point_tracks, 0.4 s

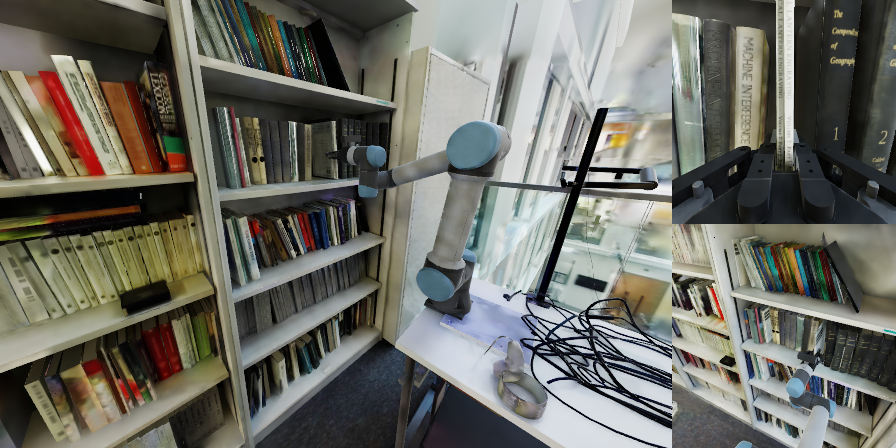R -27 -321 1064, -63 -25 74, 78 -25 58, 11. Camera 589, 2 -95 -31
0: (347.6, 155.3, 0.976)
1: (327.6, 154.8, 1.055)
2: (332.9, 154.3, 1.074)

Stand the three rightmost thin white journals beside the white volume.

0: (334.0, 156.9, 1.023)
1: (316.8, 156.4, 1.106)
2: (320.2, 156.0, 1.118)
